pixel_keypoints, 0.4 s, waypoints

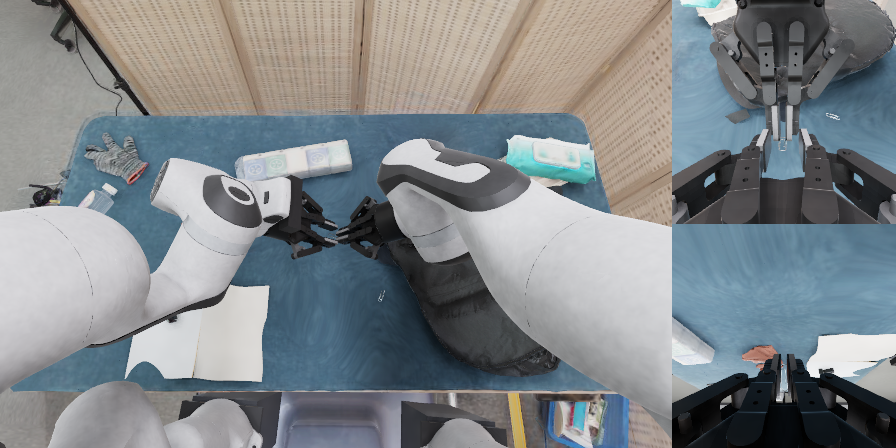R 19 24 747, -70 25 67, -1 93 -36, 6. L -16 20 730, 72 25 65, 0 93 -36, 26. Camera 853, -1 -36 -93

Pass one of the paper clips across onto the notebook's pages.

R555495498509511497509524500 L444491505491530506491499506
